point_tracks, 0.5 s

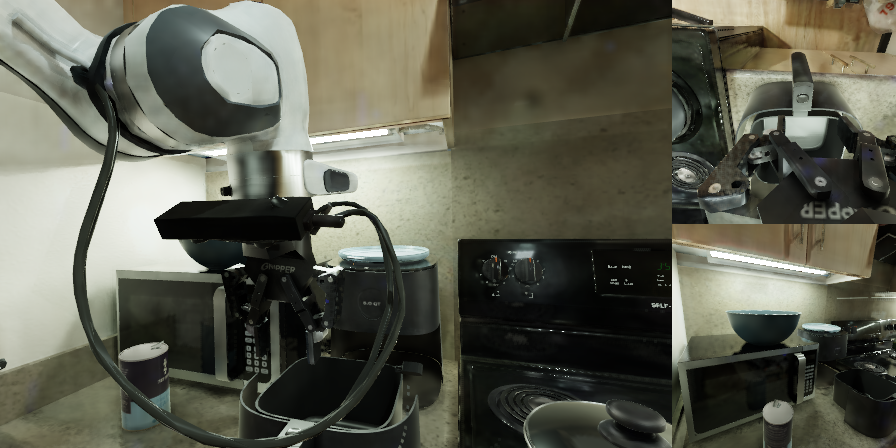R -54 142 366, 7 99 14, -94 2 33, 60. Camera 391, -2 -100 -1
0: (278.6, 246.1, 0.350)
1: (321.3, 354.5, 0.353)
2: (257.8, 346.5, 0.380)

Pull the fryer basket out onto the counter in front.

done
